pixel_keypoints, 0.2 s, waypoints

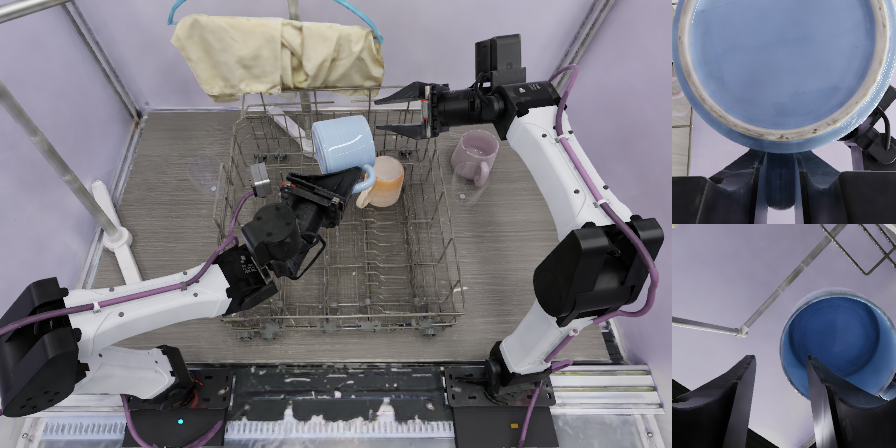R 84 -187 687, -86 -5 51, 8 97 23, 37. L 24 -80 668, 39 -81 44, 5 -45 -89, 15. Camera 856, -1 -50 -87

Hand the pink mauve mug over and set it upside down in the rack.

R645356528577339548582390558 L500533467534443492529453472
